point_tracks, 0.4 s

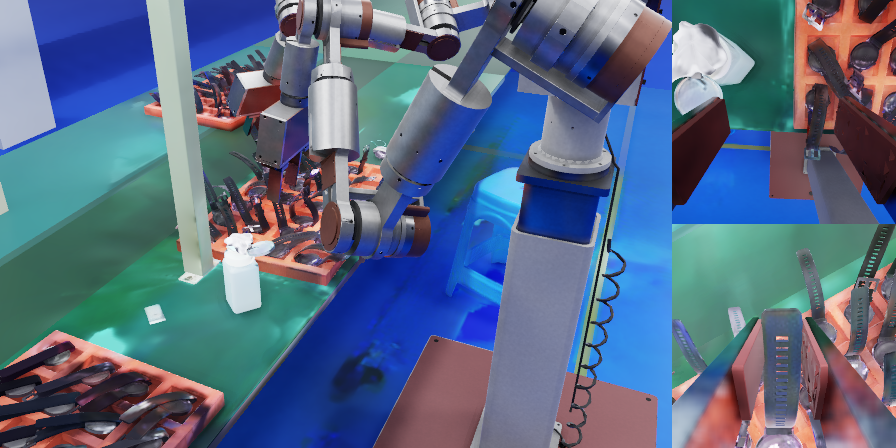R -184 -212 1431, -37 54 76, 79 -25 56, 19. L -93 -66 1127, -16 83 54, 37 -45 81, 60. Camera 701, 0 -87 -49
0: (268.2, 89.6, 1.340)
1: (244.8, 129.0, 1.420)
2: (260.1, 126.1, 1.442)
10: (291.3, 123.2, 1.063)
11: (292.3, 177.2, 1.160)
12: (272.2, 195.8, 1.095)

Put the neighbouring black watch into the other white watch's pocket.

0: (267.3, 113.2, 1.357)
1: (247.0, 150.5, 1.441)
2: (257.7, 148.5, 1.455)
10: (291.2, 123.3, 1.063)
11: (292.3, 177.2, 1.160)
12: (272.1, 195.9, 1.095)
